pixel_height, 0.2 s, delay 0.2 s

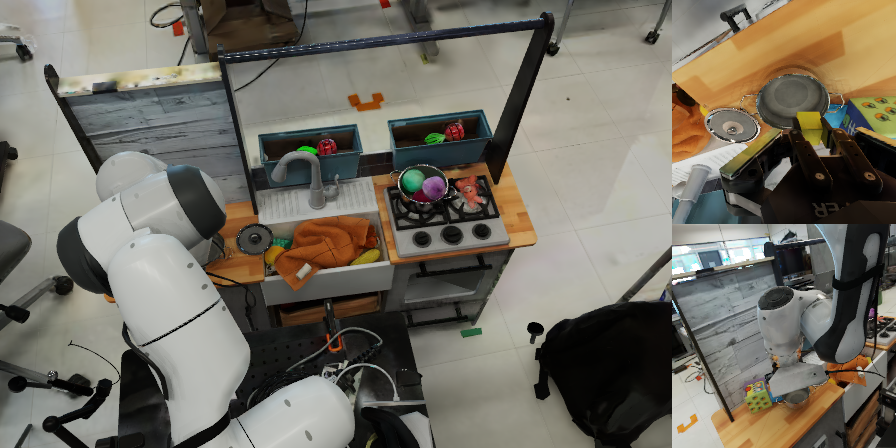R -353 1203 728, 10 93 36, -96 0 28, 29. Camera 1271, 0 84 54, 100 0 0

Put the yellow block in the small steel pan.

R203244048500494500471
